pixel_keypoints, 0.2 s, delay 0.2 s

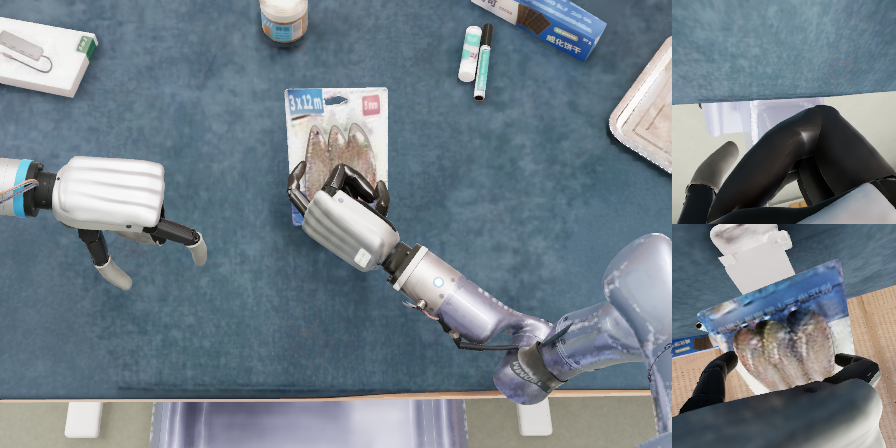R 10 -59 854, 3 -69 73, -95 -25 -20, 92, tips 15 77 132, 8 152 141, -6 83 88, -24 75 84, -40 78 72. L -192 47 752, 31 76 57, 95 -29 -13, 76, tips -17 80 132, -8 141 145, 6 79 94, 21 77 75, 36 81 62. Camera 870, 4 -43 -90

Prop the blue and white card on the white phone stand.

R505530500533438495482416505t500500500i500500500 L270434500368545500284584501t500501499
